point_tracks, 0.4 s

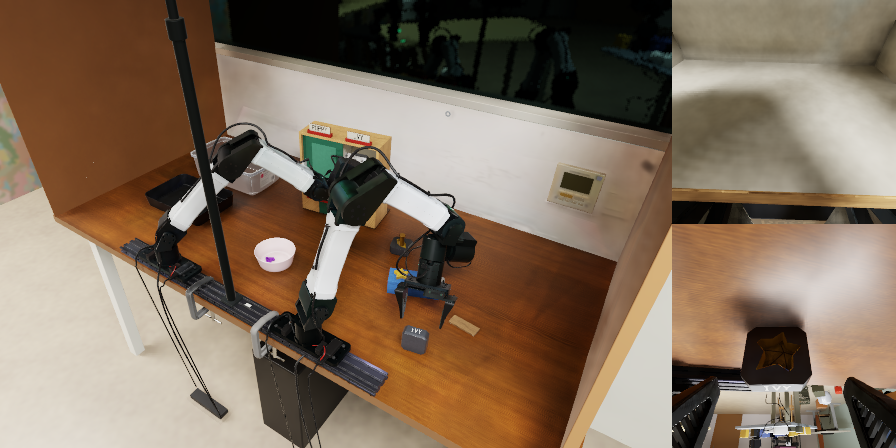R 202 222 1124, -15 98 13, 93 18 -32, 90. L 87 -136 1511, 43 -27 86, 90 22 -38, 70. Camera 901, -1 -82 -57
0: (430.6, 268.8, 1.109)
1: (399.0, 312.4, 1.141)
2: (445.2, 323.9, 1.106)
10: (348.0, 188.8, 1.408)
11: (376.8, 183.9, 1.494)
12: (350.7, 178.5, 1.528)

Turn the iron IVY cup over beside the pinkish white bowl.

0: (426.1, 287.4, 1.108)
1: (392.9, 329.5, 1.140)
2: (438.8, 343.2, 1.105)
10: (345.2, 194.2, 1.403)
11: (374.4, 190.2, 1.489)
12: (348.8, 184.0, 1.524)
